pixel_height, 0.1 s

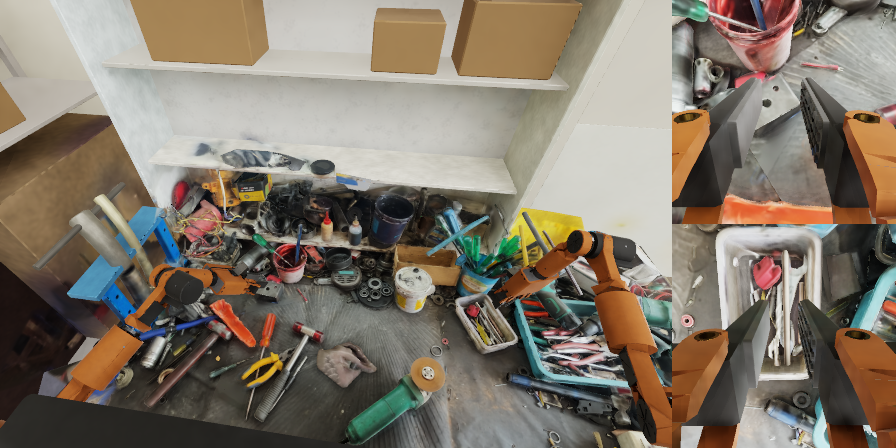R 467 785 498, -5 98 20, 97 0 23, 20. L -228 778 567, 39 76 52, 73 10 -68, 27. Base. Head 8 44. Camera 927, 0 69 72, 100 0 0

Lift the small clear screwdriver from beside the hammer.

R501302142500500500502 L248296140485510516501 B500500500 E500500
